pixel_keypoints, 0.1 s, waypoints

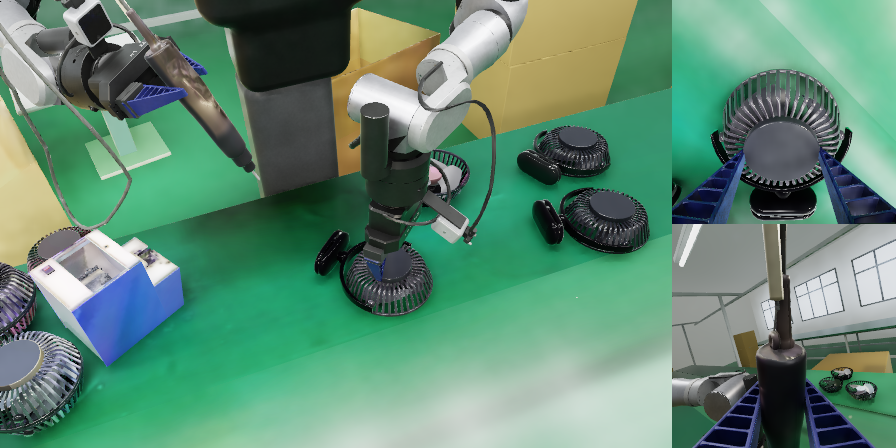R -169 -165 617, 76 12 -63, -48 76 -43, 37. L 88 60 874, 6 73 68, -47 62 -62, 74. Camera 700, -6 -73 -68

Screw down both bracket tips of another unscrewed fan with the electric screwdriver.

R300294500360279487349295513 L554472500547571515560539486
